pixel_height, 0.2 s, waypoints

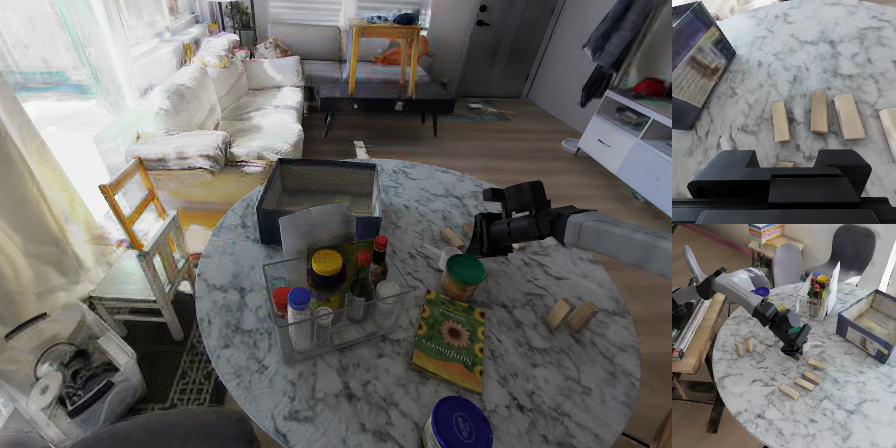R 375 566 599, -30 73 62, 95 21 21, 24. Camera 587, 3 62 78, 100 -5 0

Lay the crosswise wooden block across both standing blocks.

R490250062499486499494
